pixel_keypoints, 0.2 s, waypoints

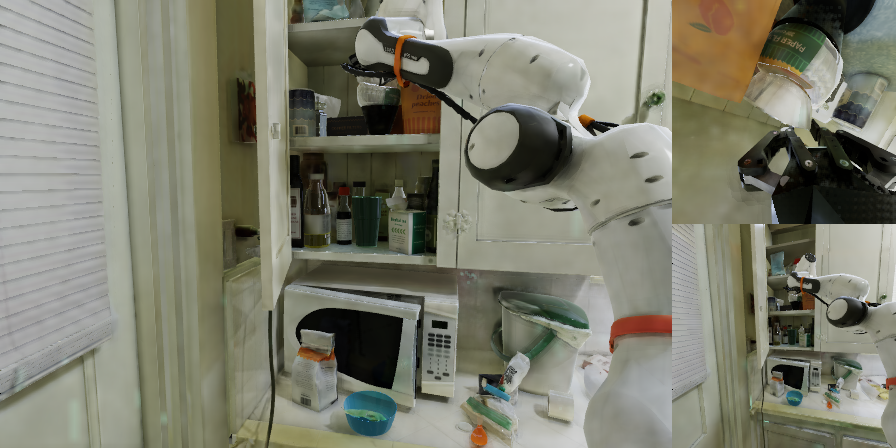R 68 -414 1016, -28 10 95, -82 49 -29, 33. Camera 551, 1 -99 -12

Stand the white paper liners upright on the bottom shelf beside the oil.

R542236500533266501515279499
